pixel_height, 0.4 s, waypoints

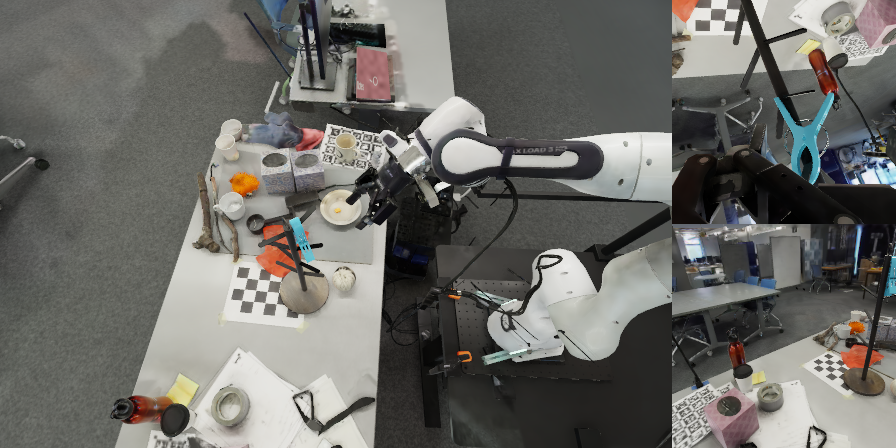R 40 757 418, -67 64 -37, 21 -32 -92, 85. Camera 1244, 0 89 46, 100 0 0

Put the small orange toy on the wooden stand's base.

R359209422488540452444
